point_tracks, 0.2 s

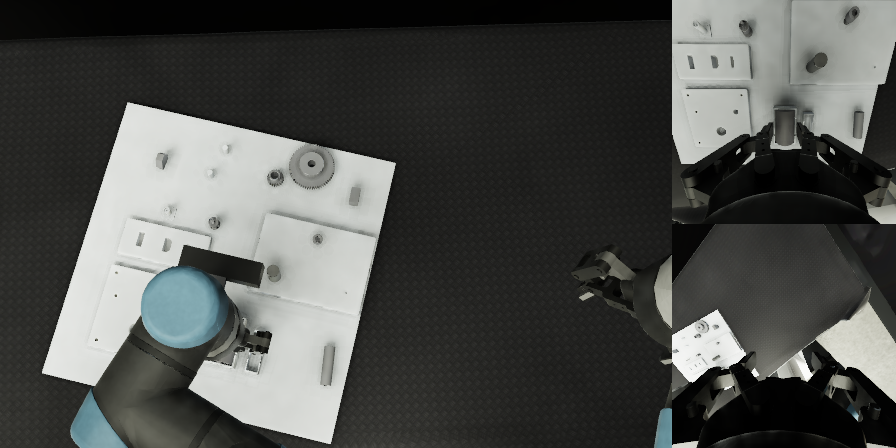R 274 91 782, -2 24 97, 77 62 -14, 85. L -142 143 1049, 0 24 97, 97 22 -5, 38. Camera 1099, 0 -24 -97
0: (683.5, 301.6, 0.666)
1: (583.3, 286.0, 0.789)
2: (675.4, 357.4, 0.775)
10: (209.2, 326.4, 0.932)
11: (245.3, 343.3, 1.047)
12: (200.8, 332.7, 1.050)

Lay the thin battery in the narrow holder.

10: (206.4, 323.4, 0.911)
11: (243.7, 340.8, 1.026)
12: (198.2, 329.9, 1.029)
